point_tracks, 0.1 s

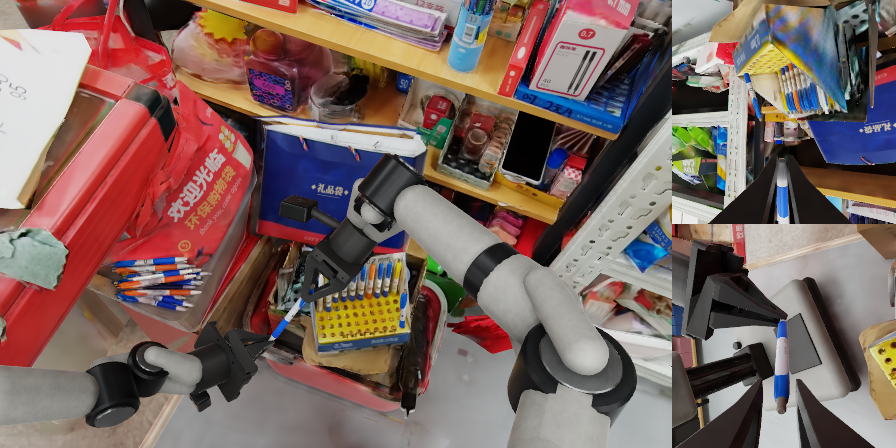R -35 98 829, -55 71 45, 35 -29 89, 20. L -108 183 880, 66 -15 73, -59 -71 38, 6. Camera 970, 2 -49 -87
0: (358.9, 234.1, 0.776)
1: (306.3, 297.6, 0.811)
2: (317.1, 286.5, 0.847)
10: (200.4, 369.6, 0.792)
11: (261.2, 336.3, 0.885)
12: (270.4, 349.9, 0.875)

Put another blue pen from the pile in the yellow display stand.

0: (359.3, 234.2, 0.778)
1: (307.5, 296.9, 0.815)
2: (317.1, 287.2, 0.847)
10: (200.4, 369.7, 0.792)
11: (262.1, 337.7, 0.884)
12: (269.5, 348.5, 0.876)
